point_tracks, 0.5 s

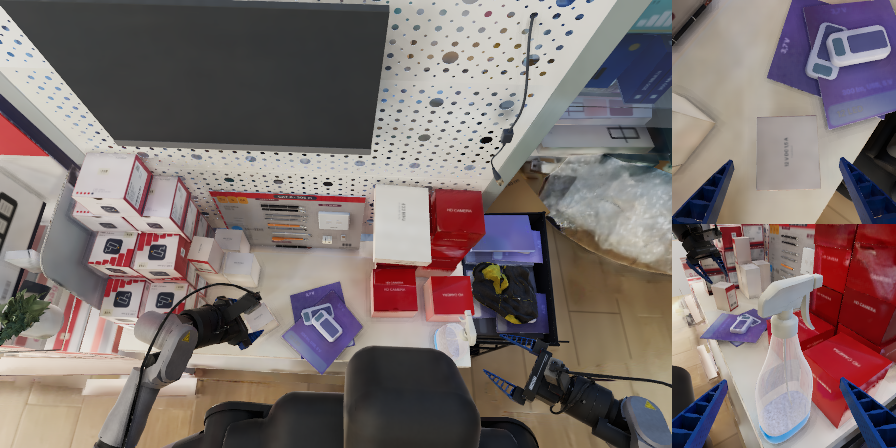R 382 311 953, -80 -35 48, 54 -77 34, 91. L -225 250 1067, 45 6 89, 56 76 -33, 83. Camera 1200, 0 -41 -91
0: (550.5, 382.5, 0.895)
1: (487.3, 376.0, 0.934)
2: (506.1, 334.9, 0.971)
10: (219.5, 325.5, 0.960)
11: (261.1, 334.6, 1.050)
12: (242.0, 302.1, 1.084)

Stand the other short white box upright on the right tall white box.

0: (550.4, 382.4, 0.895)
1: (487.2, 376.0, 0.934)
2: (506.0, 334.9, 0.971)
10: (228.6, 323.6, 0.986)
11: (268.6, 332.8, 1.076)
12: (249.6, 301.0, 1.111)
